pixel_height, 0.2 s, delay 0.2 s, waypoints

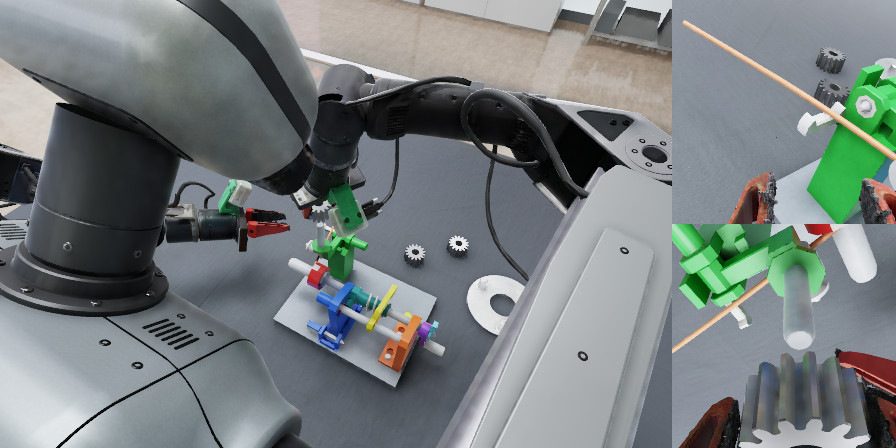R -27 456 438, -14 96 23, -87 -1 -49, 42. L -106 562 490, 94 24 26, 31 -24 -92, 28. Camera 696, 0 76 66, 100 0 0

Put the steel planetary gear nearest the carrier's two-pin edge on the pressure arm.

R321216215499501500458 L280223134500500500501
